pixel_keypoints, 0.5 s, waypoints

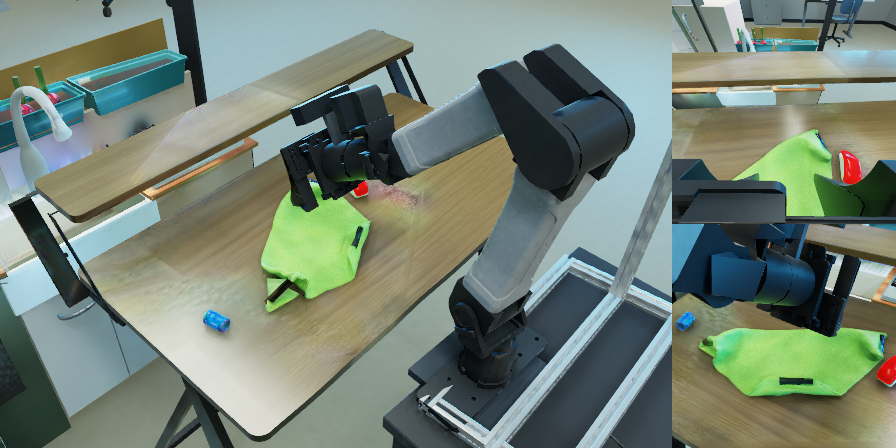R -34 -52 995, -57 -1 82, 73 -45 51, 74. Camera 684, 0 -76 -65

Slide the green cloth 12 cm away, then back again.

done
